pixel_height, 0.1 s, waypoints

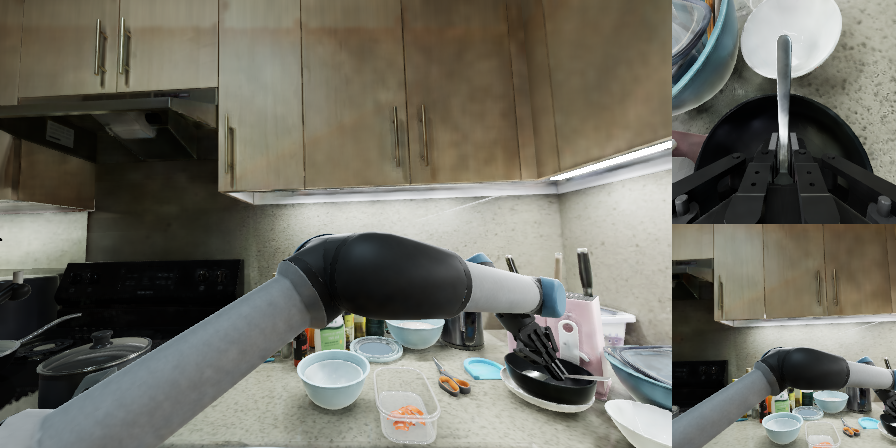R 505 311 591, 41 84 -34, -88 27 -39, 9. Camera 398, 0 -7 100, 100 3 0

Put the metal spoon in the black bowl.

R557373076500500500491
